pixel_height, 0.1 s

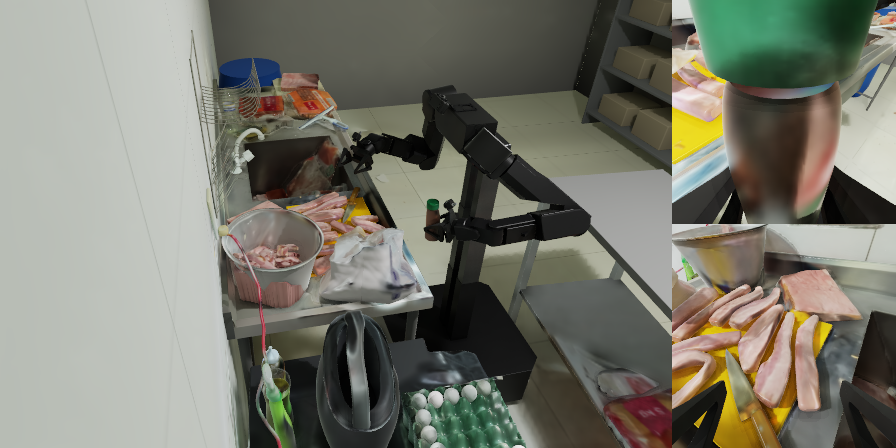R 48 990 1753, -67 34 -66, -68 7 73, 89. L 329 1041 1432, -80 30 52, 54 -2 84, 48. Camera 1325, 0 59 81, 100 0 0

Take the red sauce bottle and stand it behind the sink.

R354164351505483503497 L416210305503512506489
